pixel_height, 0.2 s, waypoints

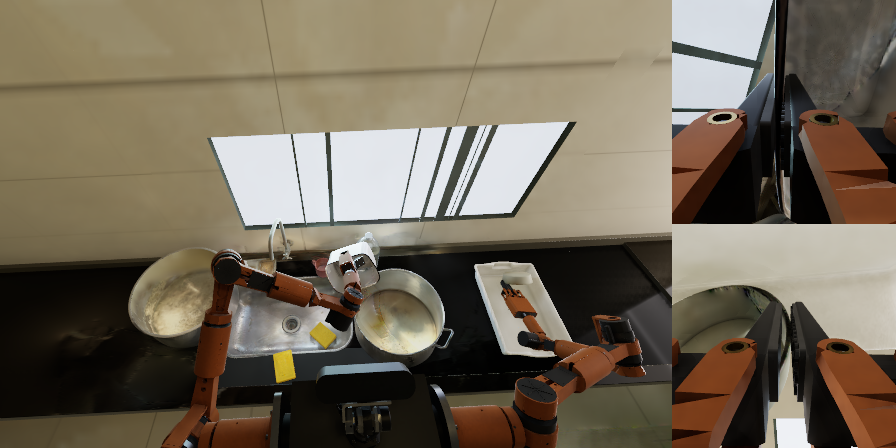R 746 1223 667, 4 35 94, -99 -7 7, 5. L 19 876 597, -3 61 79, 35 75 -56, 3. Camera 1269, -2 76 65, 100 2 0

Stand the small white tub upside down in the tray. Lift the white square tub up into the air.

R504284046500500500495 L347256392501501501497
